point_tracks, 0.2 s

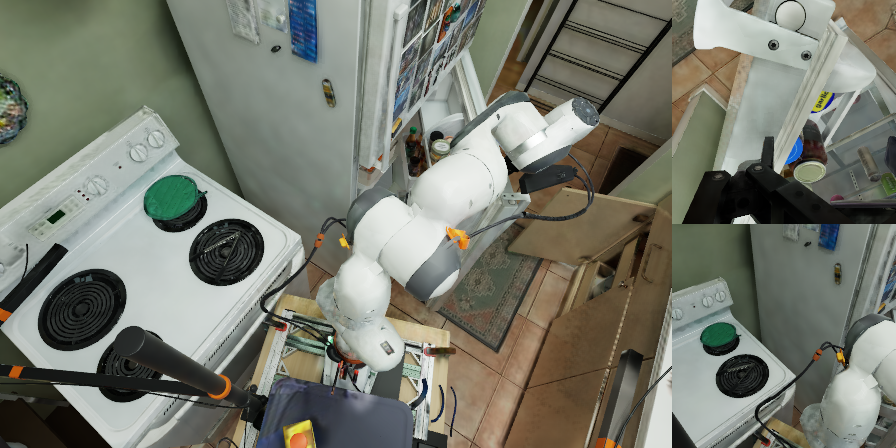R 460 -139 1054, -12 26 96, -95 26 -19, 82. Camera 1138, 0 -51 -86
0: (518.9, 158.3, 0.939)
1: (509.1, 172.1, 1.063)
2: (478.9, 180.4, 1.044)

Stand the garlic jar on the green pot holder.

0: (500.2, 153.5, 0.967)
1: (499.0, 171.6, 1.084)
2: (466.2, 176.6, 1.077)
